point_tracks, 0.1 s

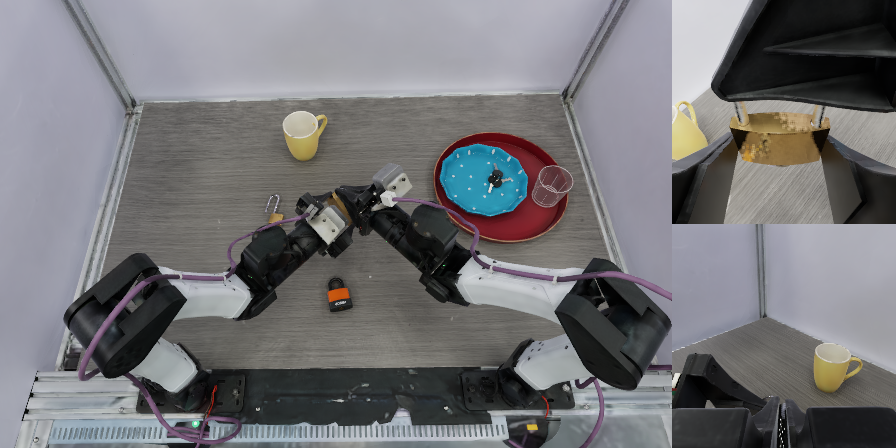R 14 -59 866, -71 -65 29, 71 -64 30, 8. L 10 -26 927, 70 -62 34, 68 74 -5, 67. Camera 954, -3 -49 -87
0: (393.0, 234.6, 0.831)
1: (338.1, 195.8, 0.861)
2: (348.9, 186.3, 0.870)
10: (295.5, 250.7, 0.886)
11: (356.4, 227.3, 0.925)
12: (325.9, 194.1, 0.929)

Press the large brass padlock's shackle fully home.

0: (393.5, 241.7, 0.847)
1: (341.1, 205.5, 0.890)
2: (348.6, 198.7, 0.896)
10: (296.7, 245.6, 0.870)
11: (352.0, 211.7, 0.900)
12: (335.1, 193.9, 0.902)
